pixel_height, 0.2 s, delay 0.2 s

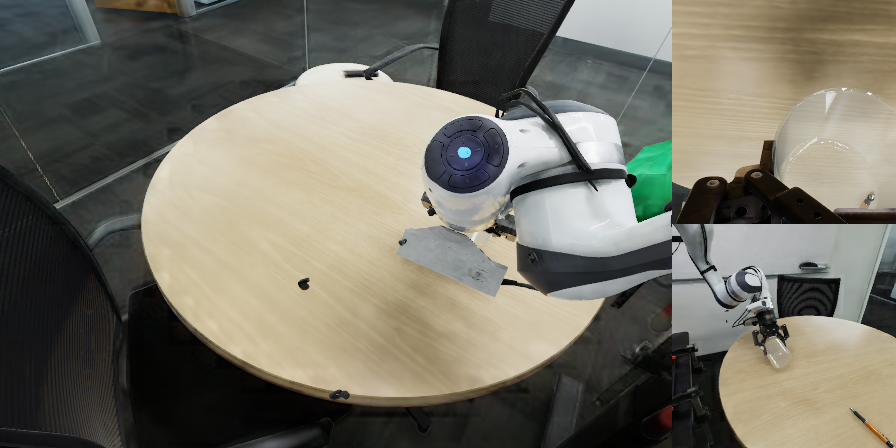R 231 455 469, 34 77 54, -85 0 53, 82. Camera 512, 1 70 71, 100 -1 0

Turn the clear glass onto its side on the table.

R459220045509499495460
